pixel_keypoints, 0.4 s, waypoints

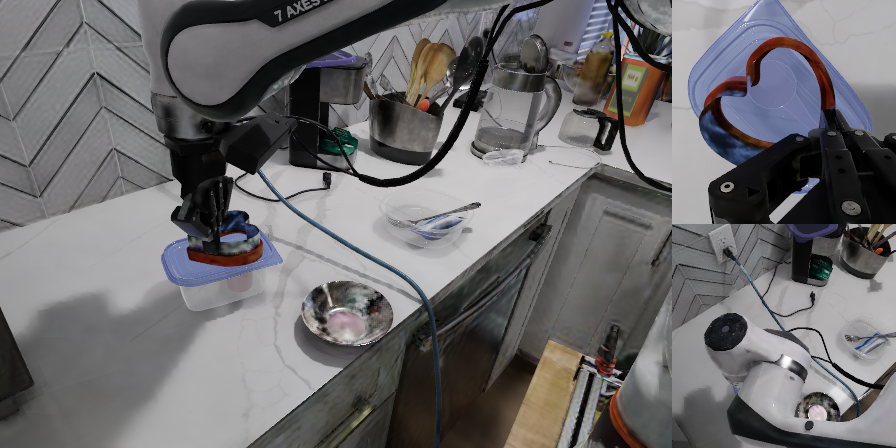R -175 29 616, -3 86 51, -22 50 -84, 3. Camera 470, 5 -85 -53

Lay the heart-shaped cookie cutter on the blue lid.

R366417515379523522367545498
